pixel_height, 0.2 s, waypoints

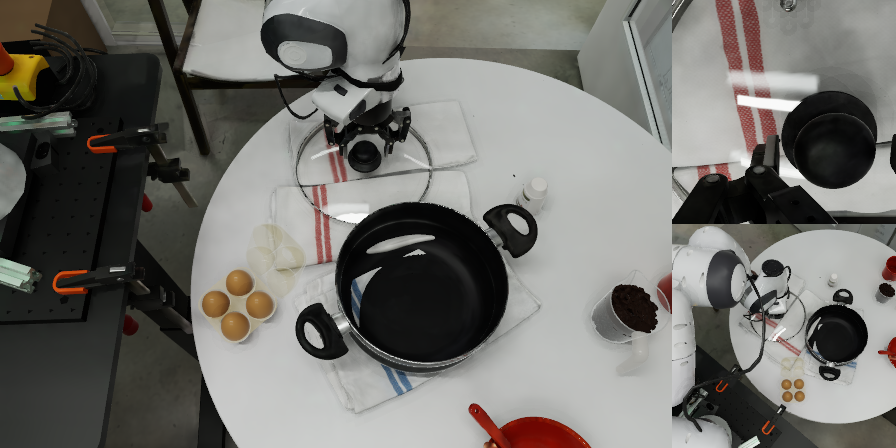R 35 711 508, 0 100 0, 100 0 3, 68. Camera 765, -2 89 46, 100 2 0

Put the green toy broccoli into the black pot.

R366144076500500500499
